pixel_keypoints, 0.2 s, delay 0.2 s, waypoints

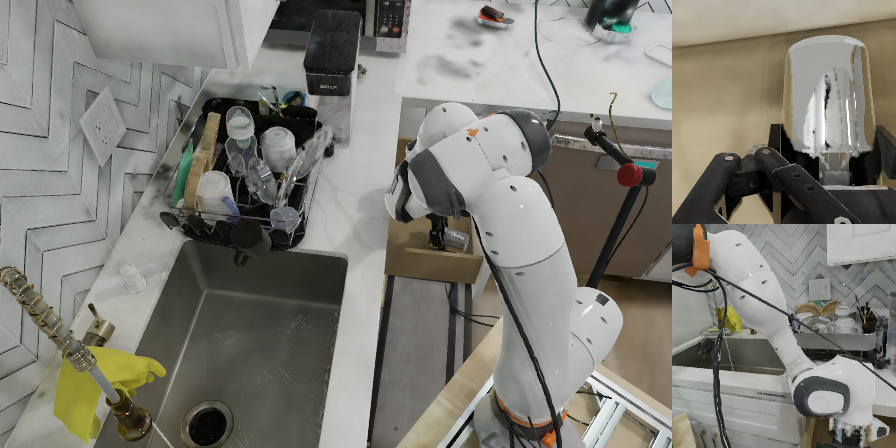R 304 42 1401, 30 68 67, -27 73 -62, 68. Camera 931, 0 -65 -76

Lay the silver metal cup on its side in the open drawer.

R600478499610501504605544494
